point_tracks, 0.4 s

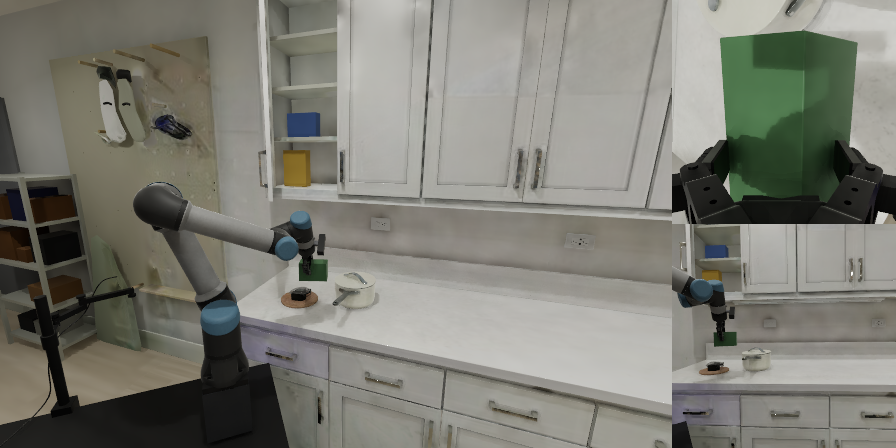R -115 179 1356, 5 68 73, -6 73 -68, 70. Camera 724, 0 -97 -22
0: (306.1, 247.9, 1.268)
1: (310.6, 257.0, 1.386)
2: (308.1, 274.0, 1.325)

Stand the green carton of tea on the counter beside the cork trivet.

0: (305.6, 277.5, 1.289)
1: (309.8, 287.7, 1.394)
2: (308.2, 298.5, 1.356)
